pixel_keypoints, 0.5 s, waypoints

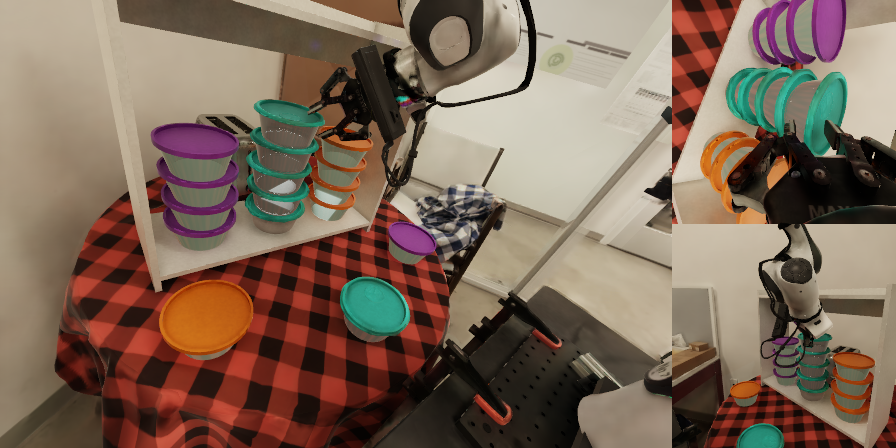R -35 -205 572, -83 21 52, -40 -87 -29, 44. Camera 494, 24 -80 -56

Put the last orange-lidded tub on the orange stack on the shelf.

R543343425491405423476358413
